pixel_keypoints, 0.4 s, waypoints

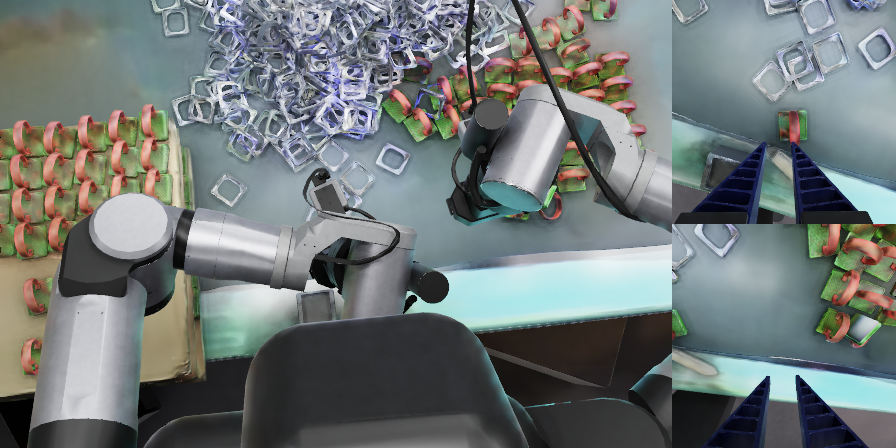R 214 -13 999, 0 18 98, 96 -29 5, 27. L 15 38 1033, -13 -11 99, 91 -40 8, 27. Camera 1104, 0 -18 -98

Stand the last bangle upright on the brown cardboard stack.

R674457499637492499671477499 L536554515535522513505544512
